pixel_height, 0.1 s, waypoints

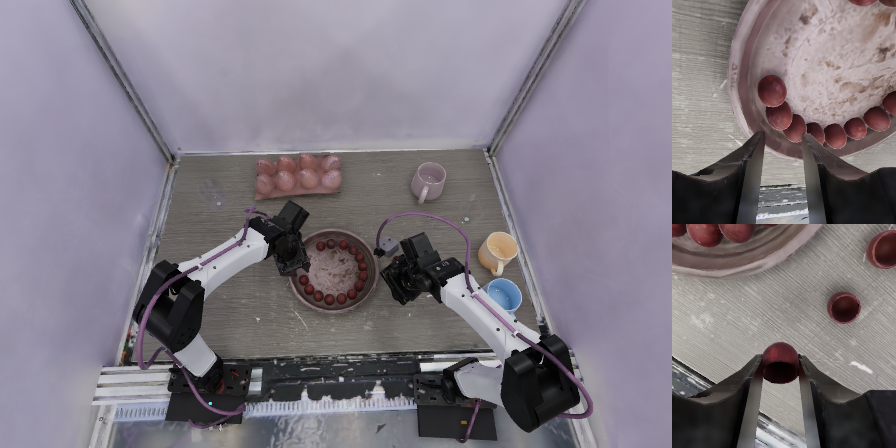R 170 909 325, -32 90 29, 75 5 66, 30. L -97 915 390, 16 96 23, 92 -22 31, 32. Camera 1002, 0 86 50, 100 0 0

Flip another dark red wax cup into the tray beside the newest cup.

R390285123516490523490 L304264123503516468499
